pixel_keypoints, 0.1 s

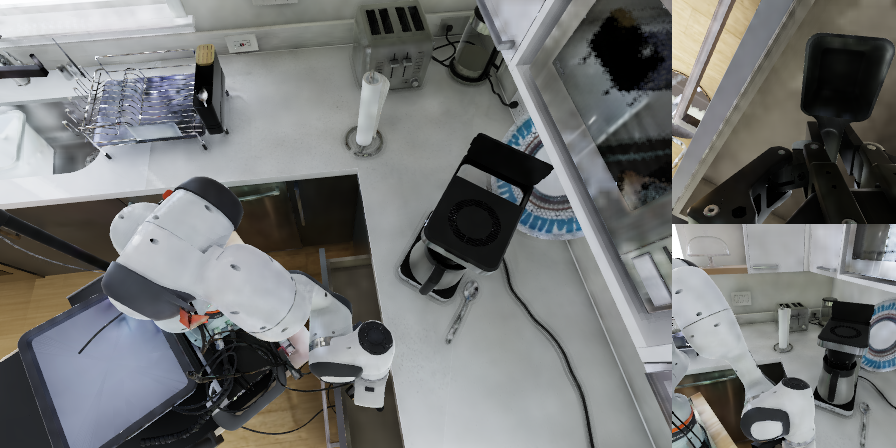R 83 444 905, 1 65 76, 79 -47 40, 19. Camera 1008, 0 -40 -92

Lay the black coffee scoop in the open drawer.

R535724501530749504534742496
